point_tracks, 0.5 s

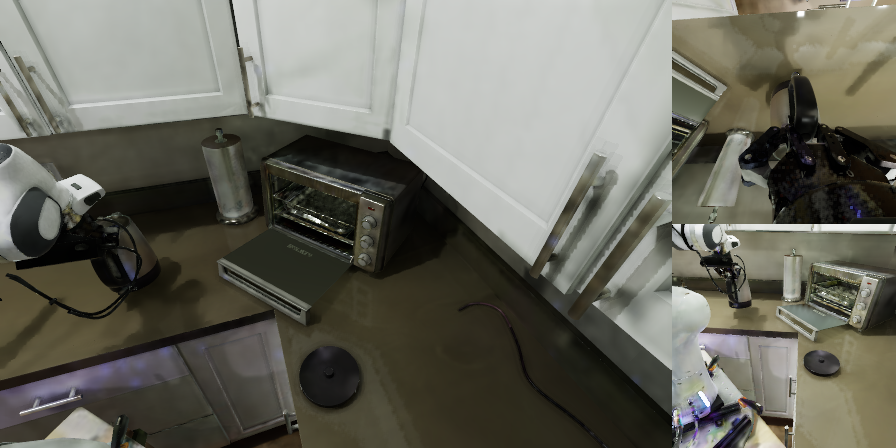R -562 65 765, -11 49 87, -97 16 -21, 33. Camera 726, 0 -79 -61
0: (74.9, 227.3, 0.661)
1: (117.4, 248.9, 0.770)
2: (92.8, 252.8, 0.759)

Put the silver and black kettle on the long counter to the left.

0: (82.3, 248.6, 0.694)
1: (114.4, 267.3, 0.800)
2: (105.5, 269.0, 0.796)
